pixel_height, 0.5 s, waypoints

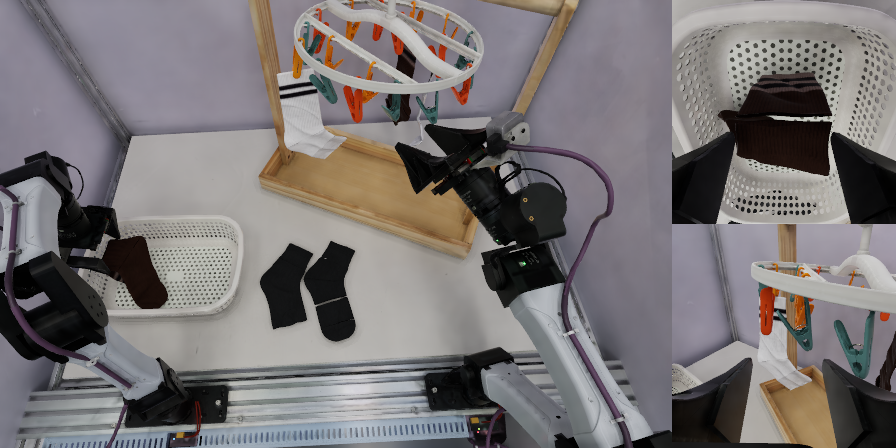R 118 454 430, -59 -34 73, 77 2 64, 59. L -502 746 394, -23 97 -1, -2 0 100, 80. Camera 888, -2 85 52, 100 2 0

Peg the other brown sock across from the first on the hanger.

R419138435500499500501 L135256121500500501496
